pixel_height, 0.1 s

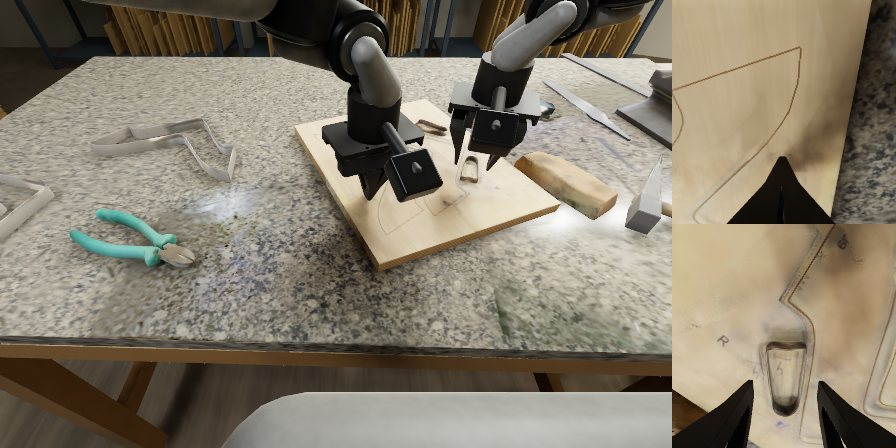R 194 275 396, 0 100 0, -94 0 34, 40. L 40 285 337, 1 100 1, -93 1 -37, 0. Base. Camera 312, -1 72 70, 100 1 0

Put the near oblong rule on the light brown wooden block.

R473161033500500500499 L366196021499500501500 B500500500
